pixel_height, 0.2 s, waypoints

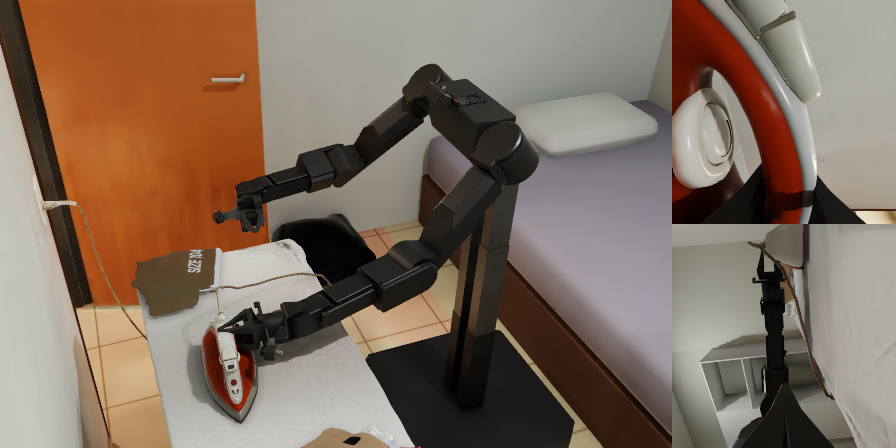R -220 1102 1583, 24 4 -97, 6 100 6, 0. L -248 1084 1151, -97 3 -25, -5 -100 6, 24. Camera 1181, 0 56 83, 100 0 0

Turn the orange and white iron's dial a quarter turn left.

R255230079 L229320135498503504476
